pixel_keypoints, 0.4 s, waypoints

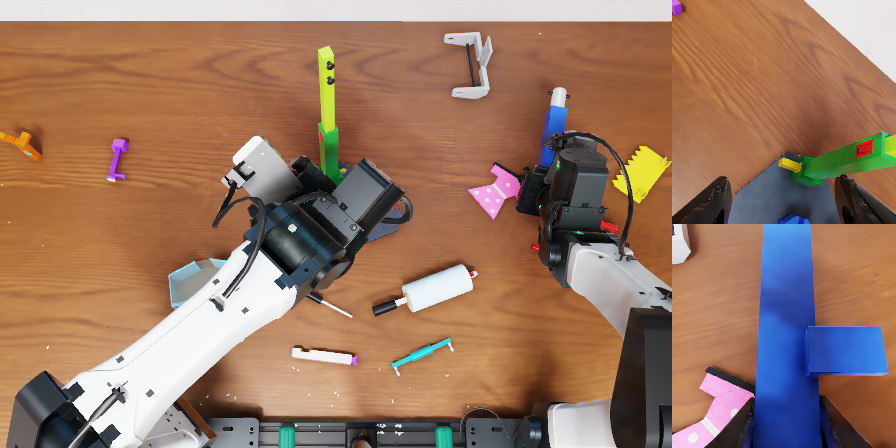R 337 -78 896, 19 -47 86, 97 21 -9, 26. L -69 -56 723, -33 -47 82, 73 -68 -10, 48. Camera 909, 0 -33 -94

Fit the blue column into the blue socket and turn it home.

R696580402654497397667490402 L399483418419406446396484460
